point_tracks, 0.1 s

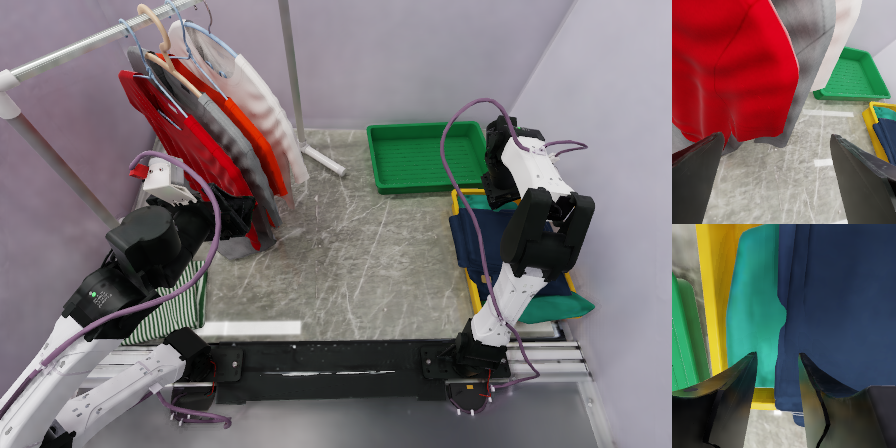R 421 -65 903, 52 39 76, 4 88 -48, 36. L -195 -40 618, 23 -73 65, 91 -9 -41, 87. Camera 855, 2 -51 -86
0: (487.3, 176.7, 0.812)
1: (493.0, 190.5, 0.917)
2: (498.6, 208.5, 0.890)
10: (195.1, 253.7, 0.540)
11: (251.9, 198.1, 0.596)
12: (205.7, 204.9, 0.640)

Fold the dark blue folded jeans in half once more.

0: (491.3, 175.3, 0.818)
1: (498.7, 192.0, 0.918)
2: (503.3, 209.6, 0.889)
10: (195.1, 253.7, 0.540)
11: (251.9, 198.1, 0.596)
12: (205.7, 204.8, 0.640)
